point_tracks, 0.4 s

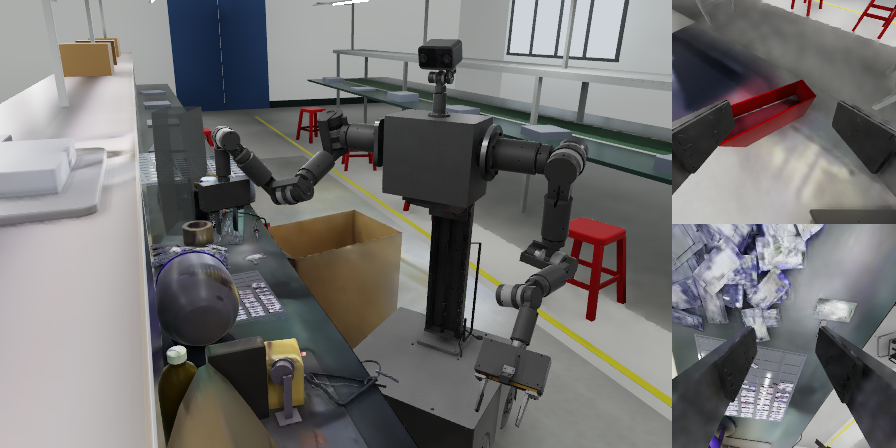R -351 15 1713, 0 94 34, 81 -19 55, 49. L 374 437 1225, -41 84 -37, -84 -18 52, 86. Base. Head 0 15. Camera 730, 0 -94 -34
0: (224.8, 192.8, 1.672)
1: (217.3, 230.7, 1.694)
2: (237.2, 226.4, 1.732)
10: (512.8, 364.4, 1.269)
11: (475.7, 404.8, 1.252)
12: (521.3, 421.5, 1.197)
base: (0.000, 0.000, 0.000)
head: (0.000, 0.266)

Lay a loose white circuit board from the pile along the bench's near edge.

0: (224.8, 192.9, 1.672)
1: (217.4, 230.7, 1.694)
2: (237.0, 226.5, 1.732)
10: (512.8, 364.5, 1.269)
11: (475.7, 404.7, 1.252)
12: (521.3, 421.5, 1.197)
base: (0.016, -0.011, 0.032)
